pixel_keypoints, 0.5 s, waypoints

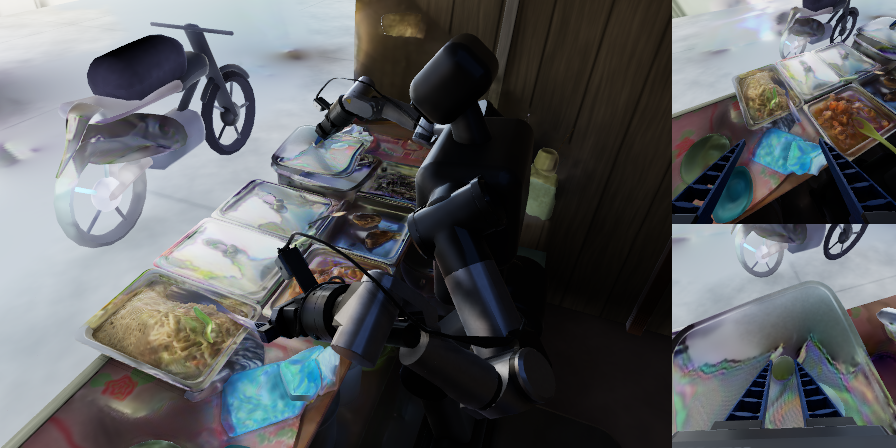R -57 -301 1707, -48 39 79, 65 -44 62, 31. L -100 165 869, -55 12 82, 76 -35 56, 101. Camera 926, 0 -82 -58

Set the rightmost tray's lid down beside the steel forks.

R555360480535391486538388475
